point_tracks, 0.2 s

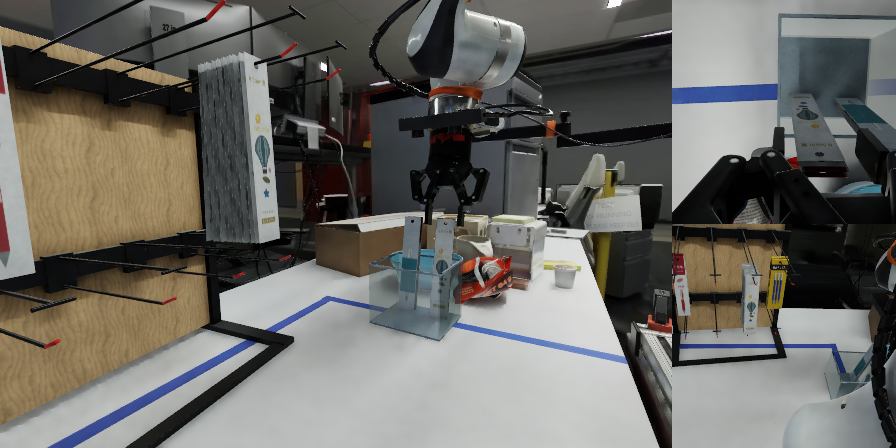R 199 -6 624, -8 100 -1, -81 -6 59, 53. Camera 267, -2 -99 -13
0: (449.0, 156.3, 0.626)
1: (464.2, 222.1, 0.603)
2: (425.0, 219.9, 0.646)

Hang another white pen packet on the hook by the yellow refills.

0: (449.6, 156.2, 0.625)
1: (463.9, 222.0, 0.603)
2: (426.6, 220.0, 0.643)
